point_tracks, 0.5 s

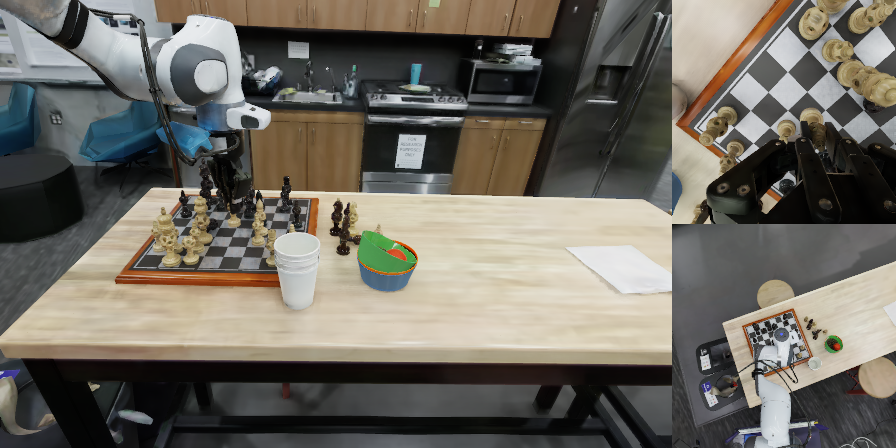R -217 -38 772, -4 87 49, -68 -38 63, 20. Camera 467, 3 -87 -49
0: (225.9, 149.8, 0.714)
1: (237.1, 209.1, 0.759)
2: (227.2, 202.4, 0.785)

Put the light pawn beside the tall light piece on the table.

0: (180.0, 143.5, 0.627)
1: (195.2, 208.1, 0.682)
2: (187.4, 205.5, 0.690)
